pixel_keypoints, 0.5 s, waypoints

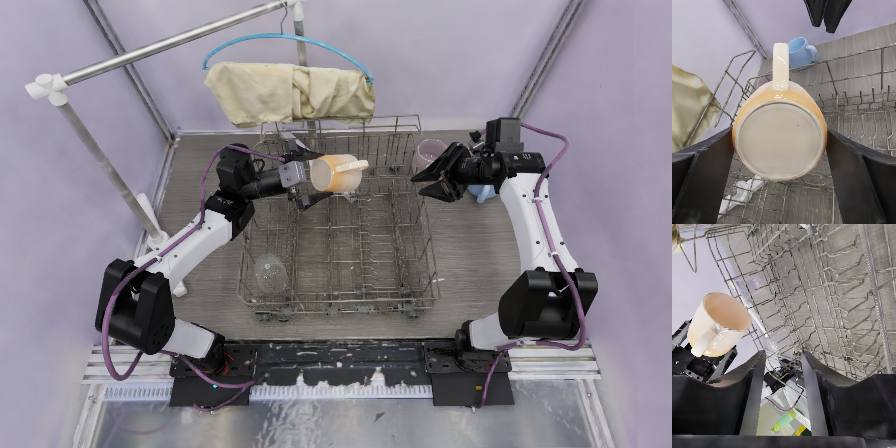R 196 -93 841, -60 -9 80, 56 67 49, 37. L -29 -110 825, 96 -22 15, 23 97 -4, 85. Camera 953, -2 -50 -87

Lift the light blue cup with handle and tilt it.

R643455549599434557614457556 L452442491505458512500420524
